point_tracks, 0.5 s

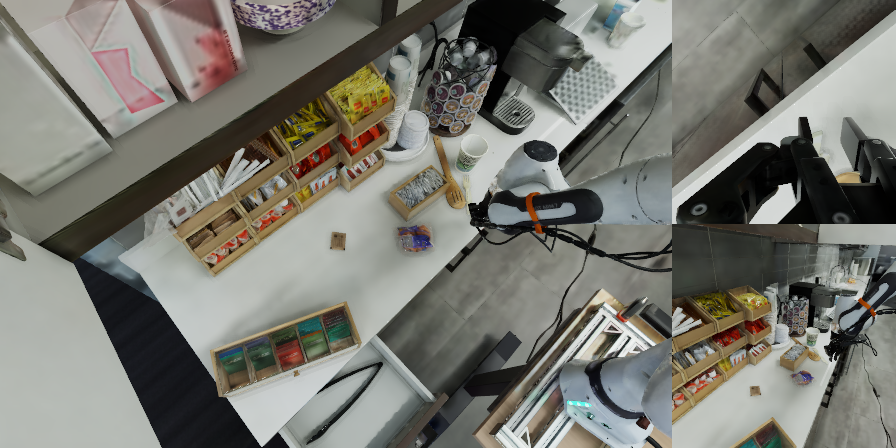R 439 -11 1095, -1 44 90, -100 3 -2, 28. Camera 1037, 0 -44 -90
0: (498.1, 200.8, 0.987)
1: (489.8, 220.3, 1.095)
2: (473.9, 220.7, 1.094)

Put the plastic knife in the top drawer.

0: (492.4, 194.6, 1.025)
1: (485.4, 214.6, 1.133)
2: (469.7, 214.6, 1.133)
